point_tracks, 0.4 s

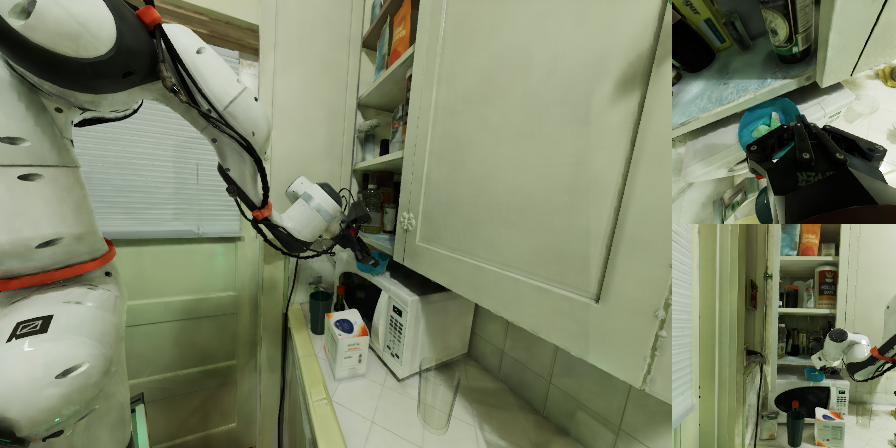R 122 123 668, 69 66 29, 2 39 -92, 6. Camera 515, 7 -99 -13
0: (348.9, 238.6, 0.633)
1: (373.9, 260.6, 0.680)
2: (375.4, 265.1, 0.656)

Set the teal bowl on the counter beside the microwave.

0: (338.3, 236.4, 0.619)
1: (364.5, 259.7, 0.663)
2: (365.5, 263.2, 0.644)
